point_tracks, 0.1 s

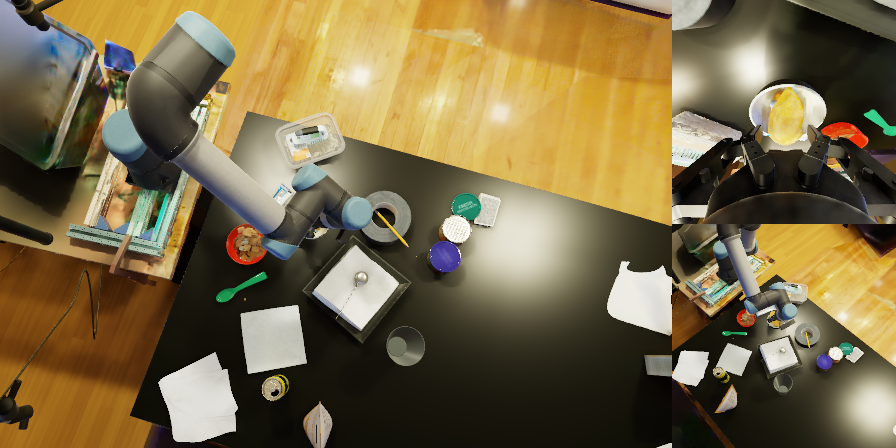R -79 -27 1374, -45 -1 89, -47 85 -23, 70. Camera 1405, 0 -26 -97
0: (326.5, 214.2, 1.267)
1: (315.8, 201.1, 1.384)
2: (300.5, 228.1, 1.364)

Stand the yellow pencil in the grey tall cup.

0: (329.6, 214.0, 1.250)
1: (318.7, 200.8, 1.368)
2: (303.2, 228.1, 1.347)
